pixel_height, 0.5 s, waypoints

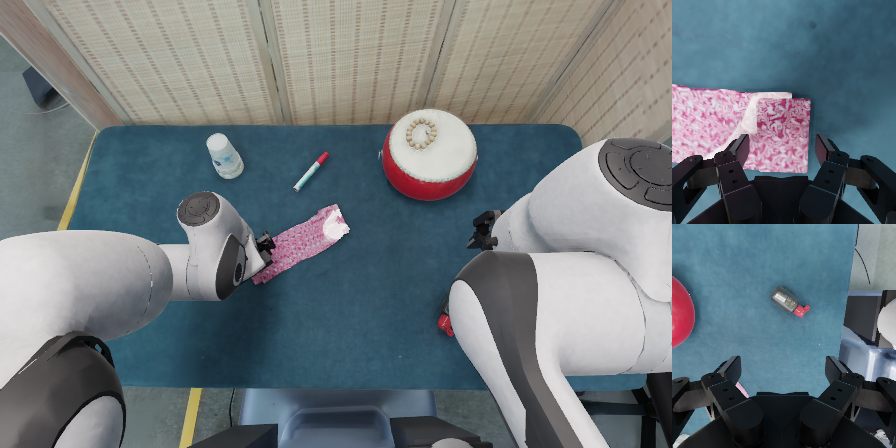R 214 551 148, -2 100 4, 3 4 -100, 85. L -215 849 259, 5 100 2, -82 5 -57, 66. Camera 879, -2 92 39, 100 2 0

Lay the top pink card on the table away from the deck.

L256264013500500500500
